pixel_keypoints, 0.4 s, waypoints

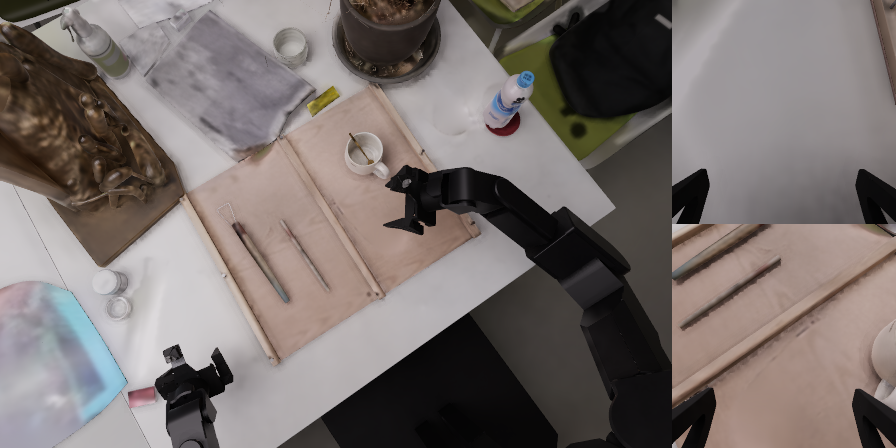R 113 -40 937, -72 14 68, 7 -96 27, 84. L -293 290 948, -22 -32 92, 92 -37 9, 89. Camera 1065, 0 -18 -98

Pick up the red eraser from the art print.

R617483503578557489557484484 L299862492336770478283793483
